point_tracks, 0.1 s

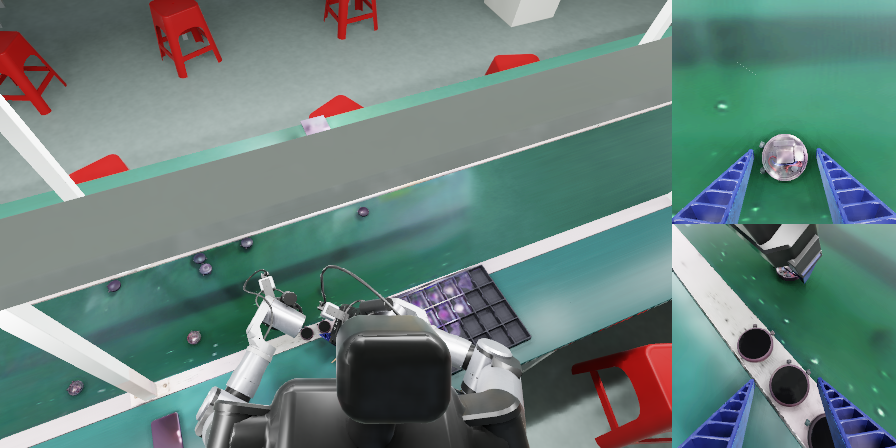R -34 321 1296, -68 20 70, 31 -79 53, 61. L -196 280 1352, -18 9 98, 93 -31 20, 61. Camera 1292, 0 -56 -83
0: (352.2, 324.4, 1.212)
1: (320.9, 337.7, 1.274)
2: (329.2, 314.1, 1.317)
10: (278.0, 313.6, 1.234)
11: (288.1, 304.9, 1.360)
12: (264.4, 313.6, 1.343)

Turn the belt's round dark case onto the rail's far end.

0: (352.9, 323.8, 1.211)
1: (321.7, 337.1, 1.275)
2: (330.1, 313.2, 1.318)
10: (278.0, 313.6, 1.234)
11: (288.2, 305.0, 1.360)
12: (264.4, 313.6, 1.343)
